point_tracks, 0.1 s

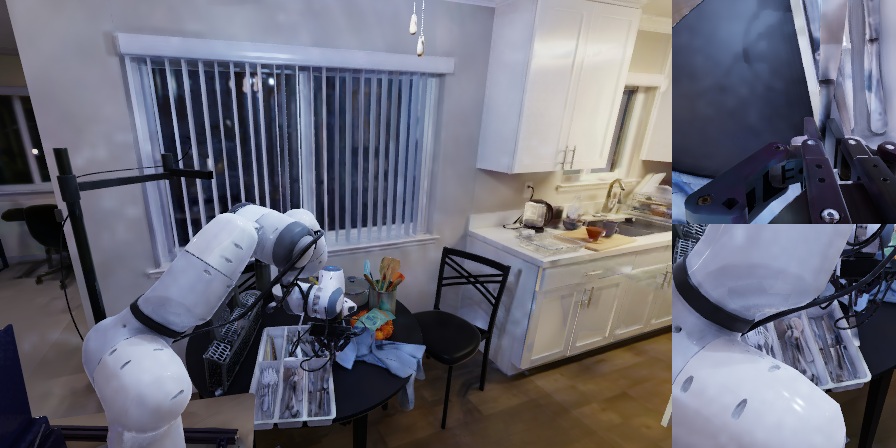R -11 473 1186, 1 95 30, -99 -4 15, 11. Camera 926, 0 -96 -29
0: (332.4, 327.2, 1.150)
1: (337.1, 356.5, 1.183)
2: (328.7, 355.7, 1.188)

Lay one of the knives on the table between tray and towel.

0: (346.4, 326.8, 1.162)
1: (348.7, 356.4, 1.193)
2: (343.4, 354.9, 1.200)
